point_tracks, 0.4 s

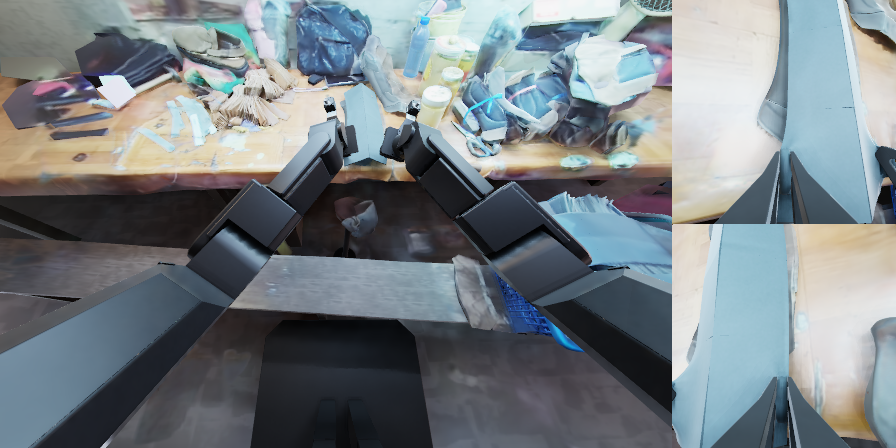R 151 -217 622, -20 -20 96, 95 22 24, 8. L 23 -220 615, 25 -19 95, 95 -13 -28, 9. Base. Camera 468, 1 -49 -87
0: (408.8, 143.3, 0.507)
1: (383.0, 148.8, 0.619)
2: (391.6, 151.7, 0.626)
10: (333.2, 140.8, 0.501)
11: (348.8, 147.3, 0.611)
12: (339.3, 149.6, 0.619)
base: (0.000, 0.000, 0.000)

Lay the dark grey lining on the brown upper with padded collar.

0: (404.5, 145.7, 0.514)
1: (384.2, 152.0, 0.630)
2: (390.5, 153.4, 0.633)
10: (336.9, 145.5, 0.512)
11: (346.9, 152.4, 0.627)
12: (340.2, 153.3, 0.630)
